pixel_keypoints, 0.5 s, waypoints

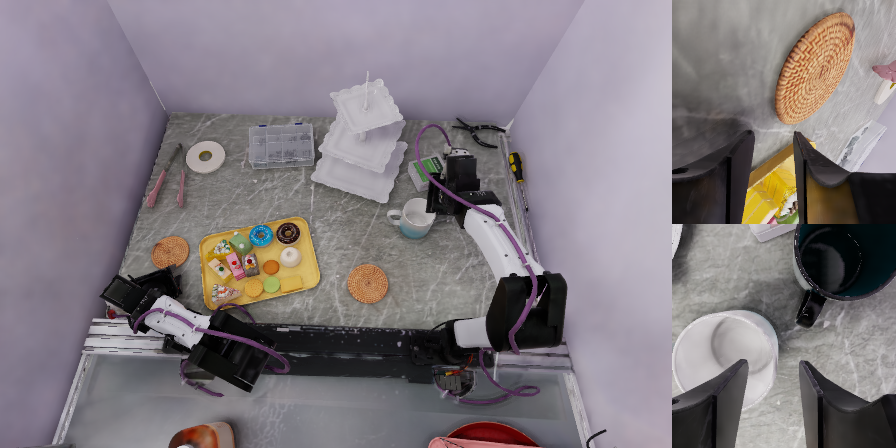R 270 -53 987, 2 -21 98, 100 6 -1, 41. L -431 130 990, -30 -24 92, -28 -90 -32, 30. Camera 972, 1 -46 -89

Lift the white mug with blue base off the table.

R609489538588474532607475533 L333601500333559499343587501
